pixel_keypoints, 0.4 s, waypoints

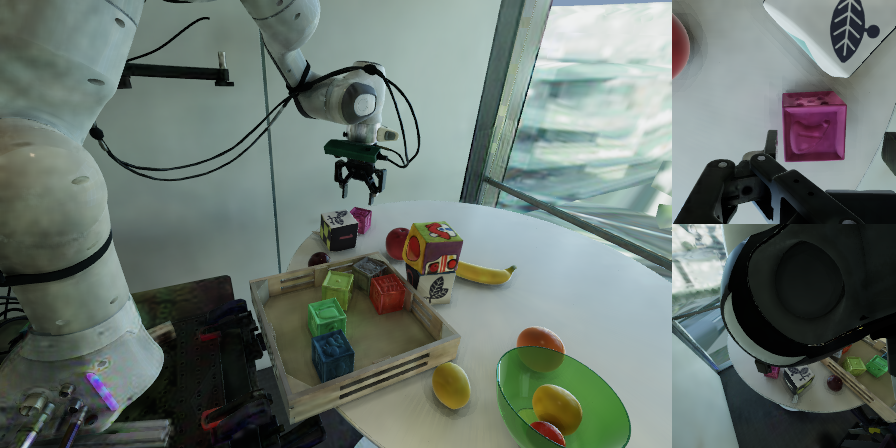R 60 -68 935, -5 88 47, -88 -26 40, 78. Camera 480, 2 -88 -48

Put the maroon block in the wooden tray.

R528409513542476512508464512
